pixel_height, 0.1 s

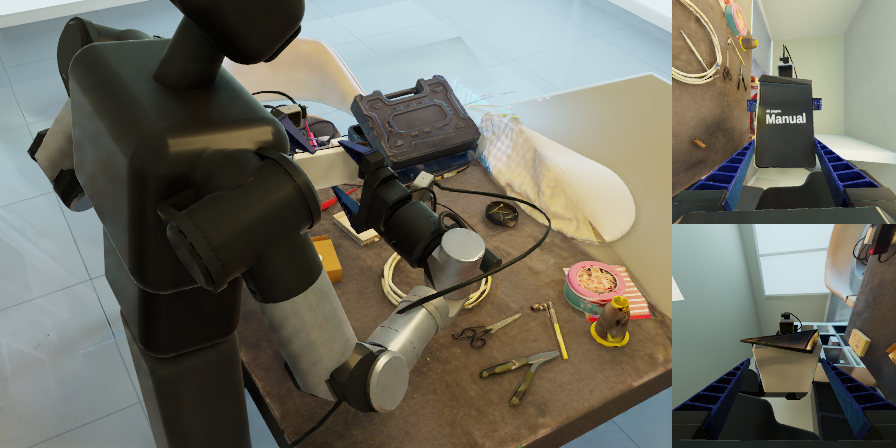R 8 719 1036, -56 -16 81, -11 99 11, 103. L -46 716 1026, 81 15 -57, 10 -99 -12, 84. Camera 1019, 0 63 77, 100 0 0

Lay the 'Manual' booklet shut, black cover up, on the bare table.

R348174298500500499499 L309169303500500500460
